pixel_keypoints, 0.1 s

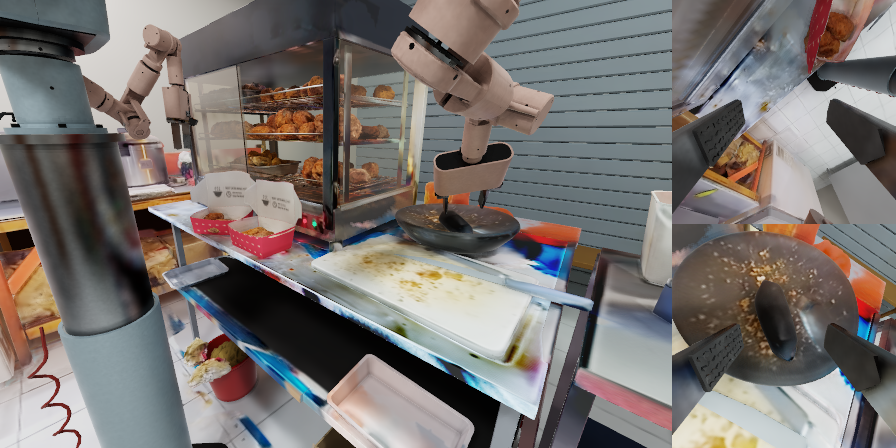R 331 -50 742, 27 49 83, 96 -15 -22, 80. L -562 -290 1044, -3 97 26, 13 26 -96, 82. Camera 335, 0 -95 -31

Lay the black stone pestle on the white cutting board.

R631431508604478508648469506 L343330500341382500353383500
